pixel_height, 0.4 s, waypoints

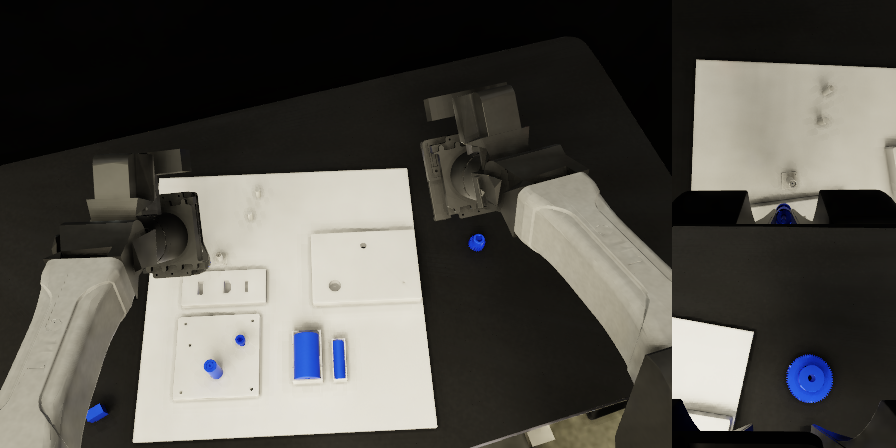R 166 692 371, -6 82 56, 98 -7 20, 51. L -185 721 295, 17 85 50, 98 -20 0, 11. Camera 777, 0 90 44, 100 0 0

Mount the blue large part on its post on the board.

R478185064512505510499 L208248058510500496489
